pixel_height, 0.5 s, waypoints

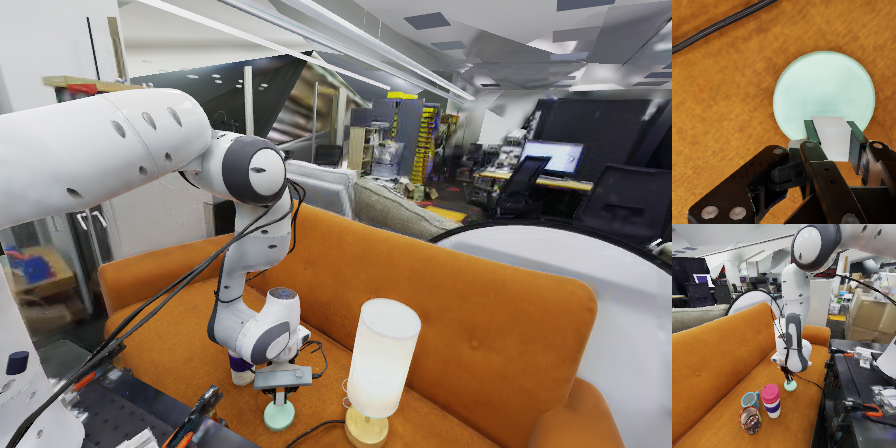R -106 737 566, -1 100 -5, -99 -1 -16, 25. Camera 799, 2 34 94, 100 -7 0

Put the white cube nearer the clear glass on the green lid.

R280407049500500500476
